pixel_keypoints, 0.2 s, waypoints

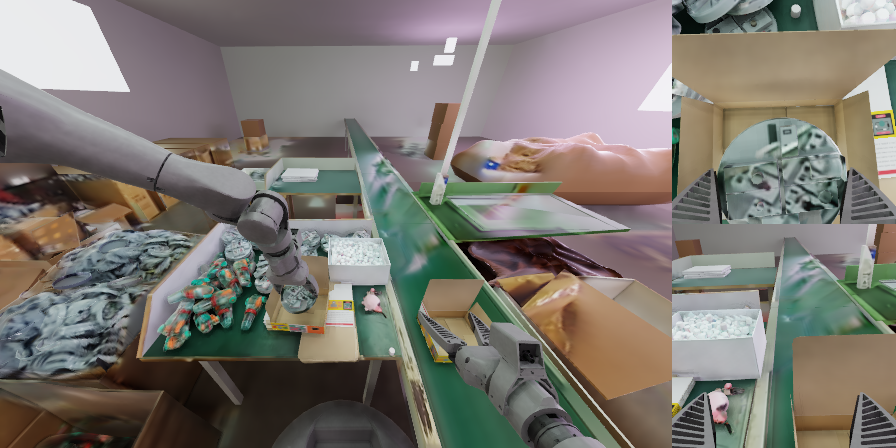R 280 236 493, -1 -16 99, 100 3 1, 119. L -117 212 604, 4 68 73, 99 5 -10, 106. Base. Camera 653, 0 -84 -54

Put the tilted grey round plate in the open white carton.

R644696500 L454574506481605504445599503 B500500500
